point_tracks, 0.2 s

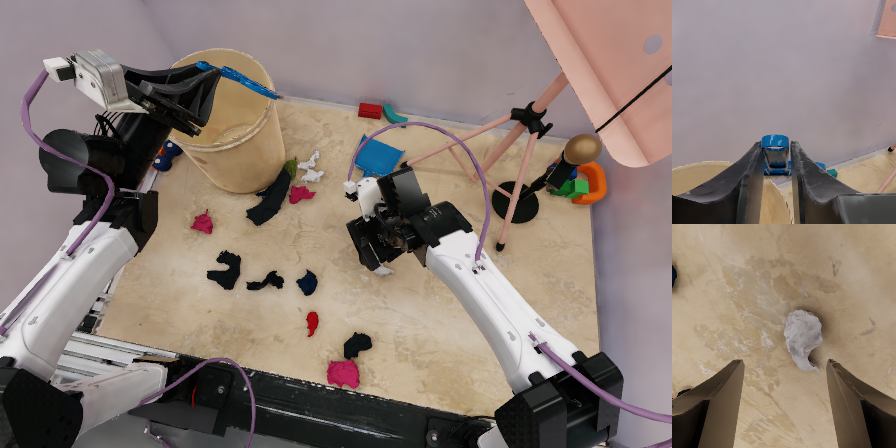R 81 55 679, -36 9 93, 80 -49 35, 59. L -190 -220 461, 56 -82 -10, 79 56 -24, 17. Camera 751, 0 -33 -94
0: (405.9, 248.8, 0.568)
1: (359.9, 259.9, 0.665)
2: (388.1, 240.6, 0.693)
10: (161.5, 141.6, 0.472)
11: (212.9, 76.7, 0.456)
12: (194.9, 65.0, 0.465)

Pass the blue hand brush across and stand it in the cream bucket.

0: (414.3, 262.3, 0.574)
1: (371.5, 267.6, 0.680)
2: (397.3, 242.3, 0.697)
10: (151.7, 124.8, 0.483)
11: (193.5, 61.2, 0.502)
12: (182.7, 57.7, 0.506)
